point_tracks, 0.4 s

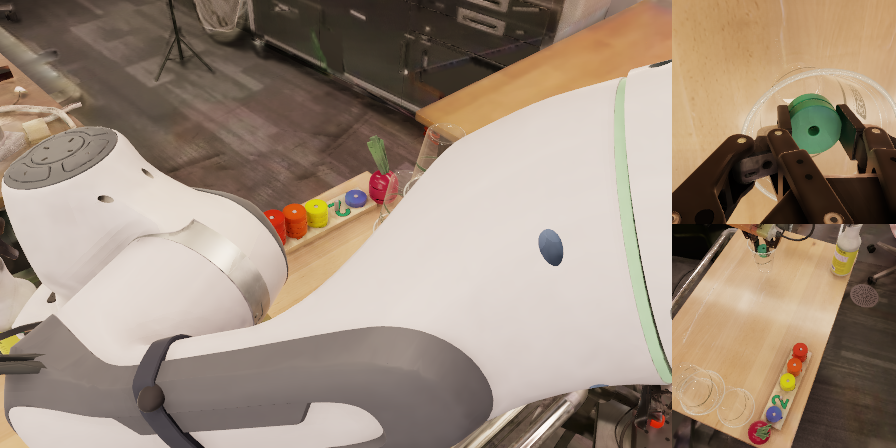R -166 207 561, 0 72 69, 58 56 -59, 37. Camera 620, 0 -72 -69
0: (150.2, 358.7, 0.478)
1: (166.5, 401.4, 0.577)
2: (188.7, 443.8, 0.544)

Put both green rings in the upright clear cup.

0: (150.7, 359.1, 0.478)
1: (164.3, 396.7, 0.582)
2: (192.0, 449.8, 0.540)
